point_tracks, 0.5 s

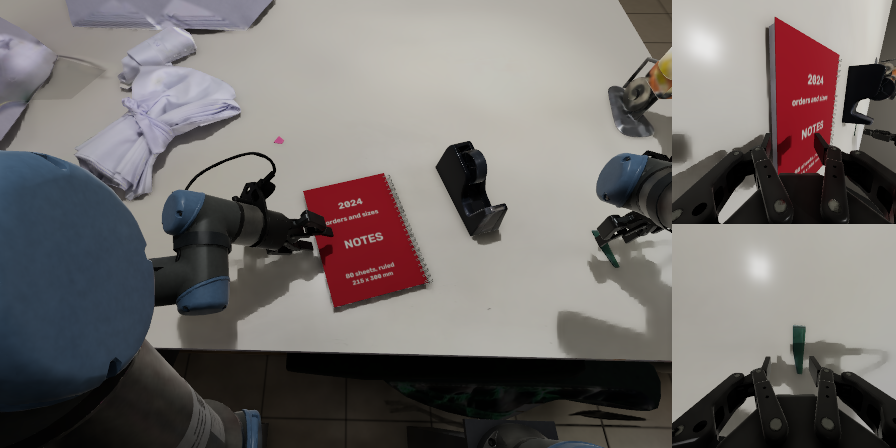R 595 33 762, 0 49 87, 99 -11 6, 55. L -36 34 777, 68 17 71, 68 -50 -54, 60. Camera 744, 0 -47 -88
0: (658.2, 209.7, 0.657)
1: (597.4, 241.3, 0.759)
2: (630.3, 237.3, 0.764)
10: (275.2, 231.0, 0.692)
11: (331.8, 230.5, 0.756)
12: (307.7, 247.9, 0.799)

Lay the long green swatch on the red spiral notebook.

0: (650.8, 217.8, 0.693)
1: (594.2, 247.2, 0.794)
2: (625.3, 243.2, 0.799)
10: (275.2, 231.1, 0.692)
11: (331.9, 230.4, 0.756)
12: (307.6, 247.9, 0.799)
